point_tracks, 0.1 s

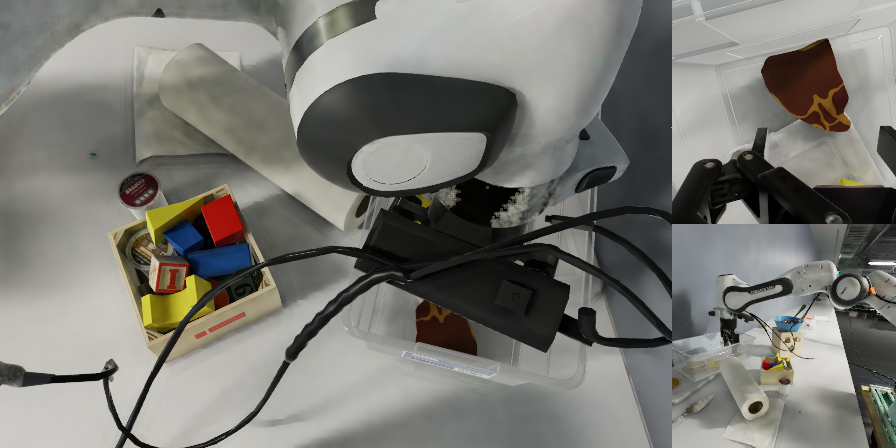R 114 60 540, 2 55 84, -89 -37 26, 81. Camera 570, 0 -46 -89
0: (477.2, 216.9, 0.440)
1: (504.6, 307.5, 0.527)
2: (405.5, 266.1, 0.554)

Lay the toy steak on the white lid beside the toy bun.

0: (477.0, 225.6, 0.437)
1: (505.5, 311.0, 0.527)
2: (403.9, 276.8, 0.549)
